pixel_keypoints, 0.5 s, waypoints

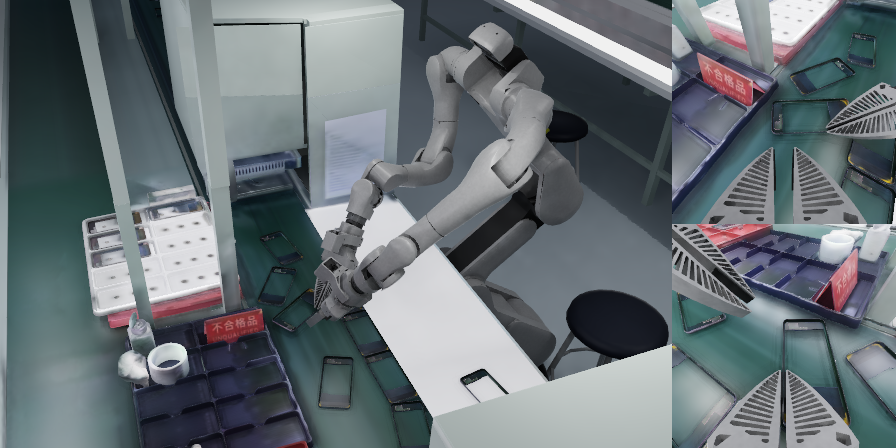R -45 223 1880, -39 92 -3, -81 -33 49, 3. L -56 247 1758, -47 46 76, 62 -44 65, 23. Camera 1273, 0 -83 -56

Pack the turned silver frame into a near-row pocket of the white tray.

R489516522471573526468570524 L486588542474604543460617542
